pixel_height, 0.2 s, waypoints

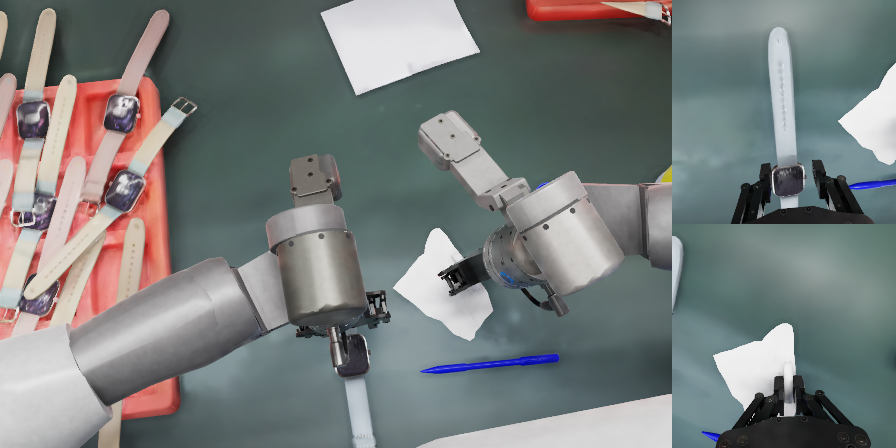R 133 875 213, -14 98 14, 85 5 53, 9. L 11 863 155, 11 99 3, 98 -12 17, 40. Camera 894, 0 96 29, 100 0 0

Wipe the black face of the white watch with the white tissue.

R466268019500500500491 L348330033499501504518
